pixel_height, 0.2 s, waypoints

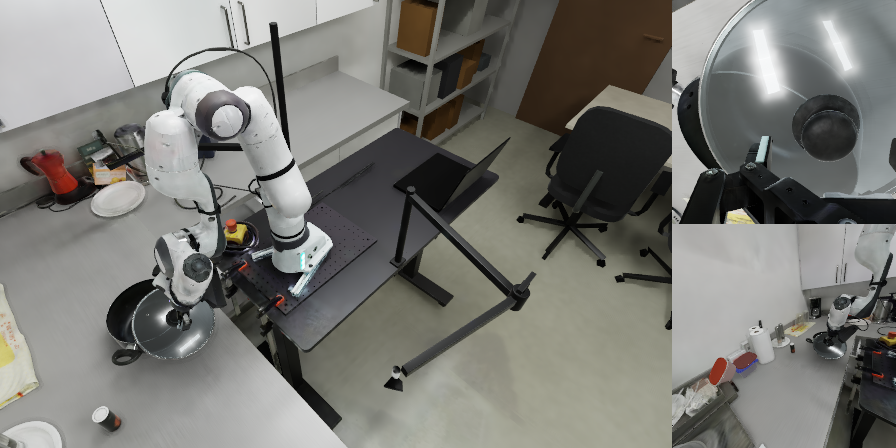R -490 1037 620, -45 88 16, 35 33 -88, 84. Camera 1187, 0 72 69, 100 0 0

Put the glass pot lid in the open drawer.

R178315135499501498499
